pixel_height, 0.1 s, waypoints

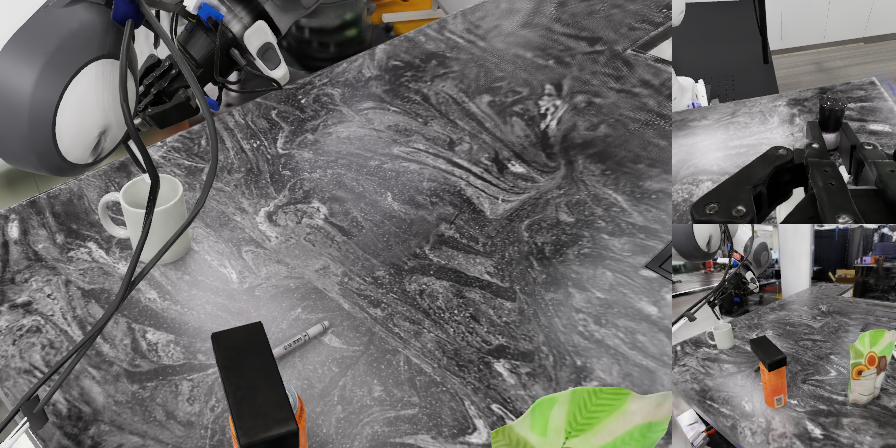R -257 448 714, -75 50 -43, -49 1 87, 17. Camera 650, 0 65 76, 100 0 0

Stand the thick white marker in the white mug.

R136152162501500500483
